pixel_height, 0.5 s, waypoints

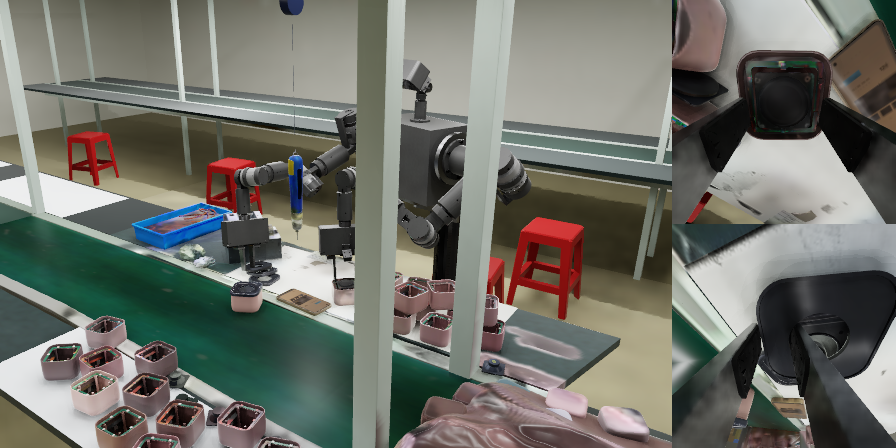R -298 824 1837, 7 96 -28, 80 12 59, 24. L 29 774 1653, 2 99 -12, -99 0 -15, 58. Camera 853, 0 34 94, 100 0 0

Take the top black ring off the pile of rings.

R248263040500500500482 L346273087500500500499
